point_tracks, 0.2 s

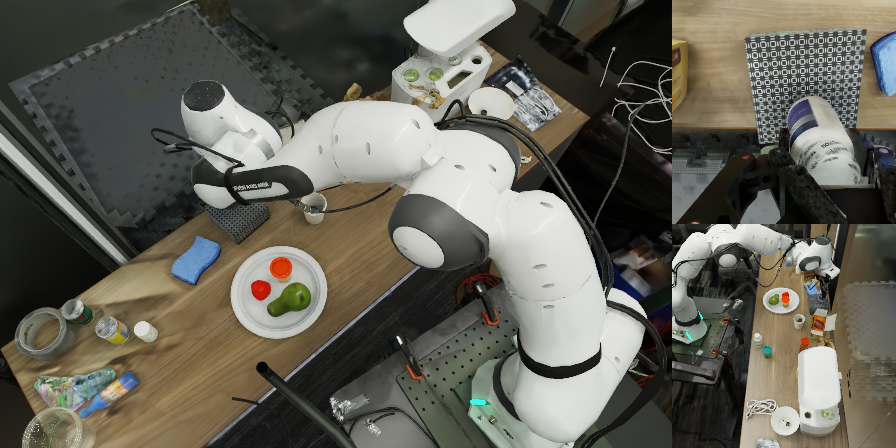R -255 -79 1088, -11 39 91, -74 58 -34, 47. Camera 1046, -1 -46 -89
0: (218.7, 162.9, 0.978)
1: (236.7, 181.6, 1.099)
2: (212.9, 197.9, 1.077)

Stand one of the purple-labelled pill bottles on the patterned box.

0: (217.3, 165.0, 0.986)
1: (229.3, 186.3, 1.102)
2: (219.7, 192.9, 1.093)
